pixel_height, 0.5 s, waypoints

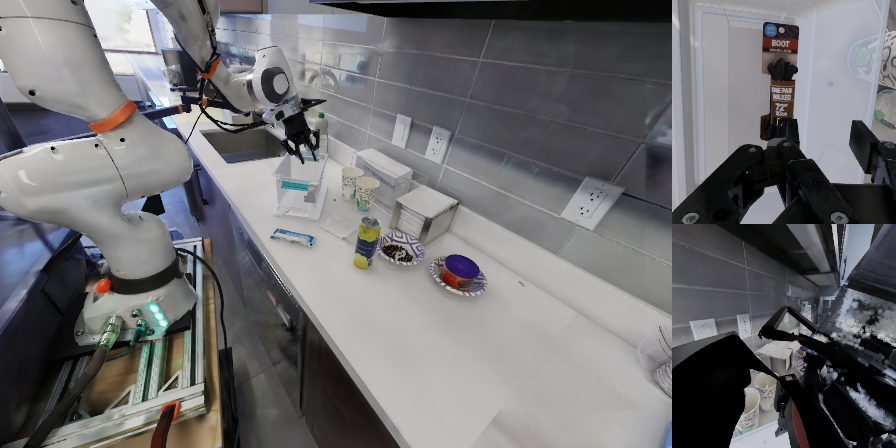R -64 357 914, 36 93 10, 93 -35 -5, 43. Camera 523, 5 57 82, 100 -9 0

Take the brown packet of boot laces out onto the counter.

R311190040499503494499
